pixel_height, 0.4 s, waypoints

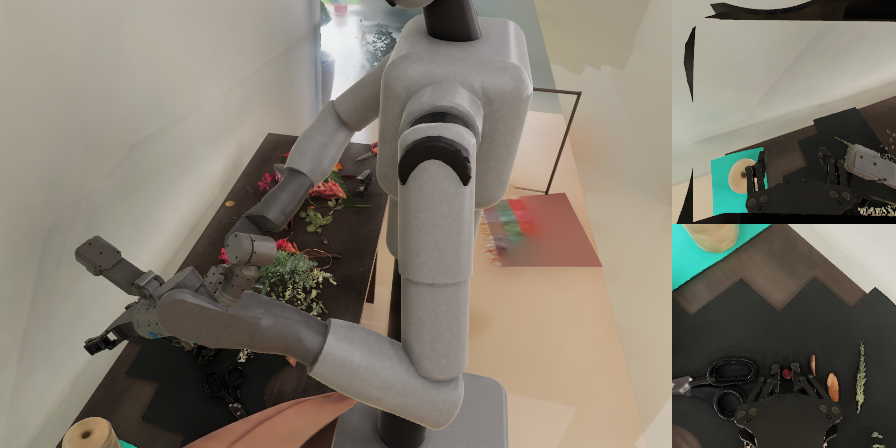R -270 831 620, -45 84 -30, -56 0 83, 17. L -353 618 518, -70 60 39, 48 -1 88, 72. Camera 848, 0 62 78, 100 0 0

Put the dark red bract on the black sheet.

R199322087503490500502
